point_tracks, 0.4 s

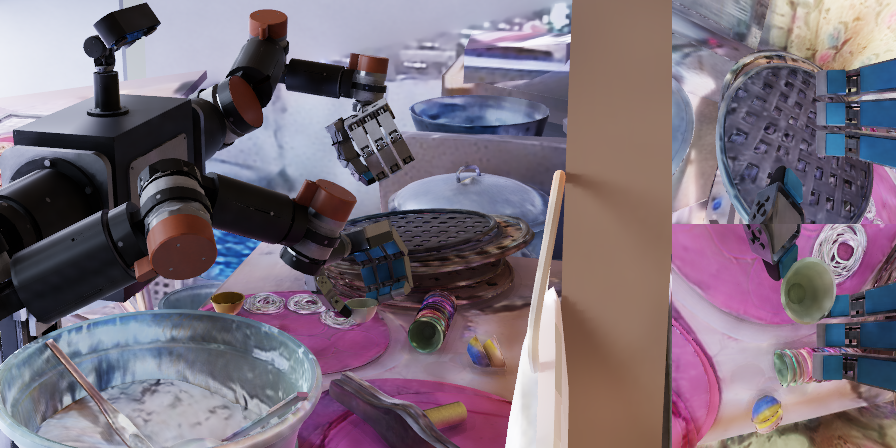R 42 143 1941, 26 96 12, -79 28 -55, 33, tips -99 -60 139, -104 -118 139, -71 -124 130, -41 -132 121. L 88 -96 2334, 45 89 8, 41 -13 -90, 30, tips -101 66 135, -94 108 131, -68 124 129, -40 134 122. Camera 825, 0 -95 -32
0: (342.1, 240.1, 1.927)
1: (371.7, 301.3, 1.955)
2: (347.9, 311.0, 1.926)
3: (-0.099, -0.060, 0.139)
4: (-0.104, -0.118, 0.139)
5: (-0.071, -0.124, 0.130)
6: (-0.041, -0.132, 0.121)
10: (351.9, 127.0, 2.324)
11: (383.2, 176.3, 2.311)
12: (372.6, 180.2, 2.356)
13: (-0.101, 0.066, 0.135)
14: (-0.094, 0.108, 0.131)
15: (-0.068, 0.124, 0.129)
16: (-0.040, 0.134, 0.122)

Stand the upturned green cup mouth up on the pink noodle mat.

0: (342.5, 242.8, 1.929)
1: (371.4, 304.0, 1.957)
2: (348.4, 313.5, 1.929)
3: (-0.098, -0.060, 0.139)
4: (-0.104, -0.119, 0.139)
5: (-0.071, -0.123, 0.130)
10: (350.6, 129.3, 2.330)
11: (382.3, 178.1, 2.316)
12: (371.4, 182.3, 2.363)
14: (-0.094, 0.107, 0.131)
15: (-0.069, 0.124, 0.130)
